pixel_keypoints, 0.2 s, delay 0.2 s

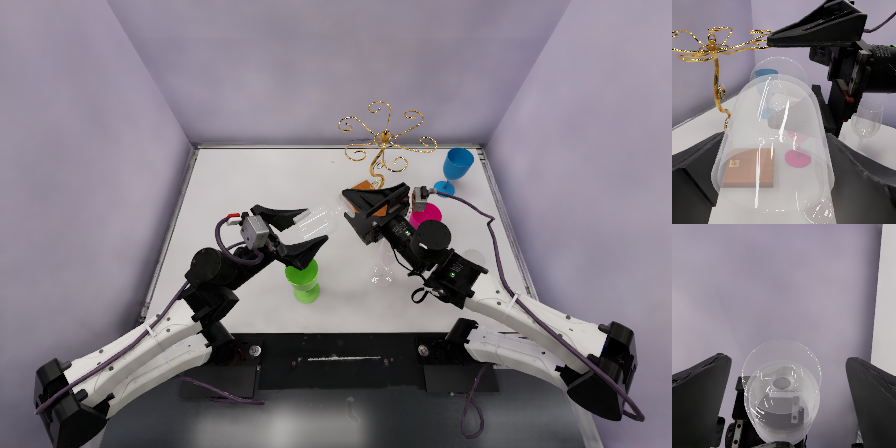R 32 -41 624, -60 -71 38, 6 43 90, 86. L -48 3 600, 80 -61 0, 54 71 -45, 67. Camera 853, 0 -51 -86

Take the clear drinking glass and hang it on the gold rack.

R552533498515460531516480467 L430555498486520503467483492
